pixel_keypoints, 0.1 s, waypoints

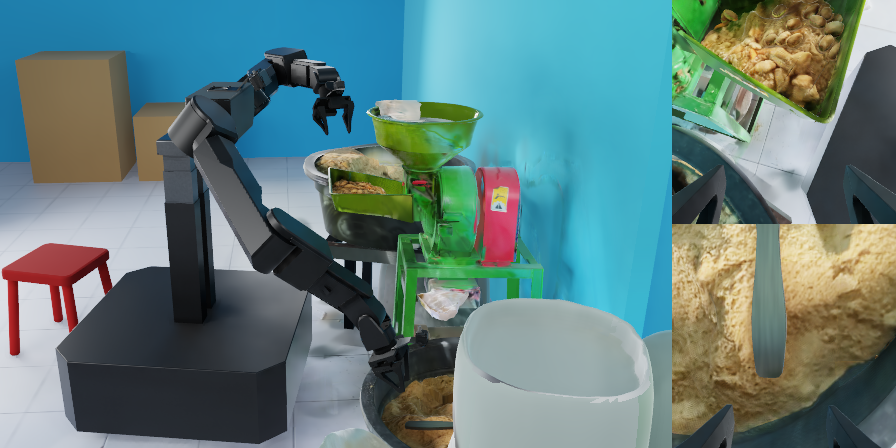R 151 358 1597, 43 89 17, -30 31 -90, 47. L 5 -268 2007, 21 93 -30, -94 12 -31, 64. Camera 1181, 0 -94 -34

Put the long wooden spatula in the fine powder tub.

R543646495569702498562727494 L493305500486362500517358500
